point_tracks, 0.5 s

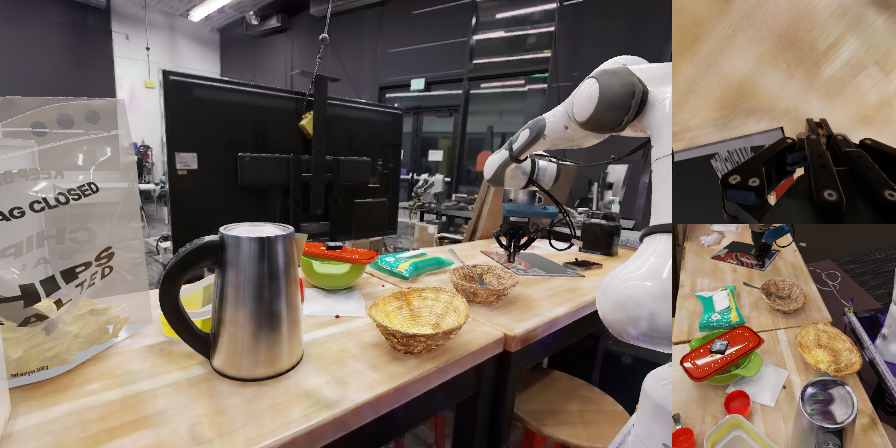R 545 109 1053, -5 99 16, -97 -8 22, 8. Camera 323, 4 -98 -17
0: (515.7, 220.9, 1.034)
1: (515.5, 259.4, 1.050)
2: (505.9, 258.4, 1.056)

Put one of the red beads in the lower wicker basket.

0: (518.4, 210.1, 1.022)
1: (517.0, 249.0, 1.040)
2: (509.9, 248.4, 1.044)
